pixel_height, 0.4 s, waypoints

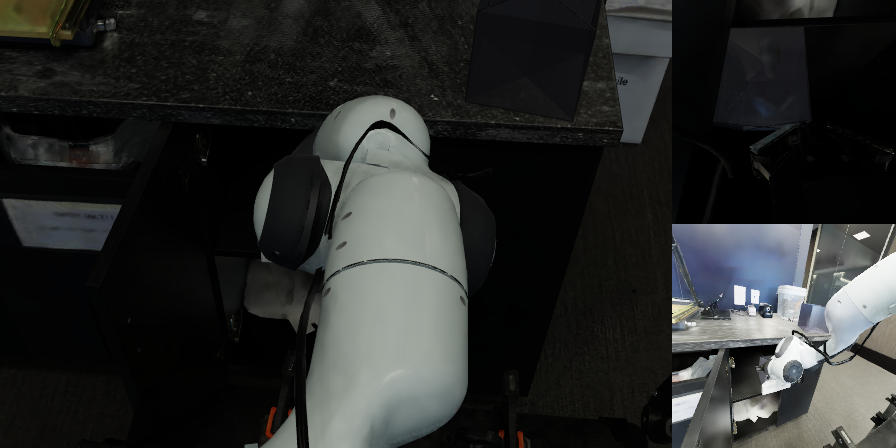R -48 1089 1003, 8 58 81, -100 0 10, 4. Camera 1245, -1 77 64, 100 1 0

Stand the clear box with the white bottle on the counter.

R293171165500497500496
